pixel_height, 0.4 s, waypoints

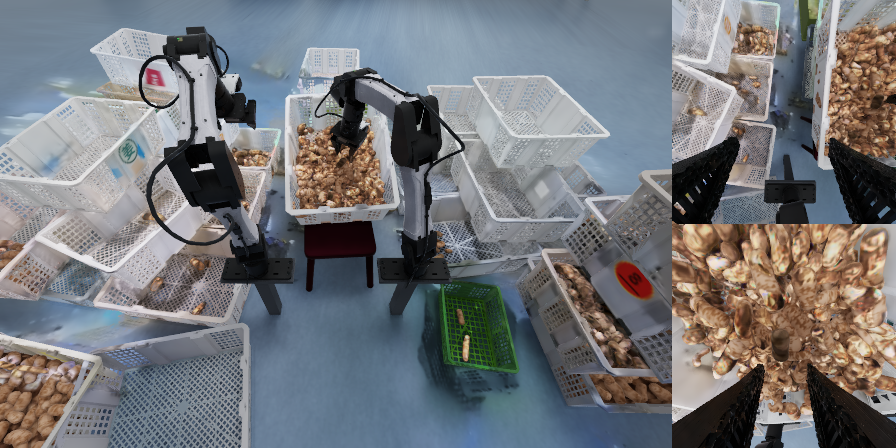R 32 568 753, -13 99 8, 86 15 -48, 46. L -269 419 680, 2 88 47, 100 -2 1, 94. Camera 1039, 1 78 62, 100 -1 0

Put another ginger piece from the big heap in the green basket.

R342152470504501499501 L236125619
